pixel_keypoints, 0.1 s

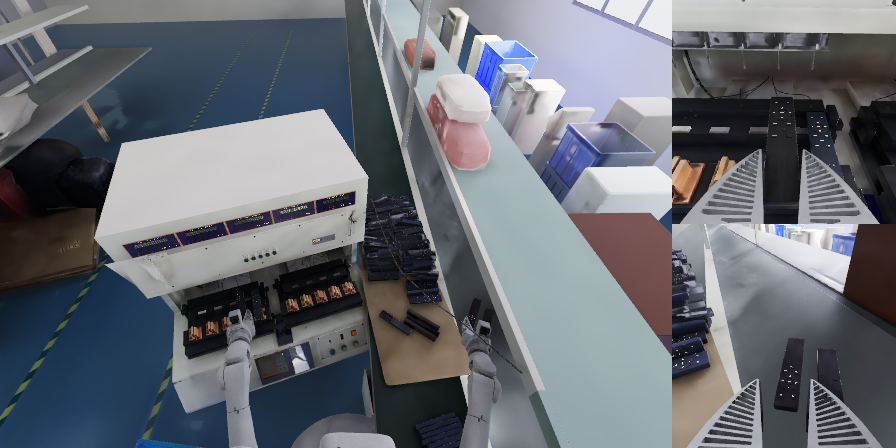R 583 419 1307, 33 -19 92, 92 27 -27, 49. L -398 382 1305, -25 -17 95, 95 -24 21, 38. Camera 1322, -2 -69 -72

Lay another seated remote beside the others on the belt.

R627672492611645493631651497 L413671481419644479414645486
